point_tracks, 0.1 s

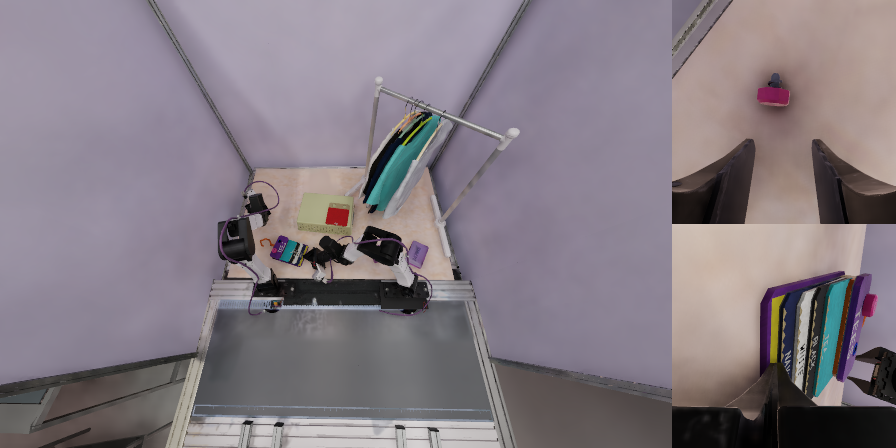R -153 168 988, -86 38 33, -49 -49 -72, 0. L -420 -61 1090, -47 -28 84, 81 -51 28, 41. Camera 962, -3 -47 -88
0: (325.8, 249.3, 0.948)
1: (306.8, 258.2, 0.995)
2: (304.4, 256.7, 0.981)
10: (263.7, 218.4, 0.989)
11: (265.3, 210.2, 1.099)
12: (255.2, 215.7, 1.081)

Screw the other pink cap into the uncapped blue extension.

0: (325.9, 249.5, 0.948)
1: (307.3, 258.4, 0.997)
2: (304.8, 256.9, 0.983)
10: (263.0, 218.0, 0.992)
11: (263.3, 209.0, 1.098)
12: (253.5, 215.2, 1.080)
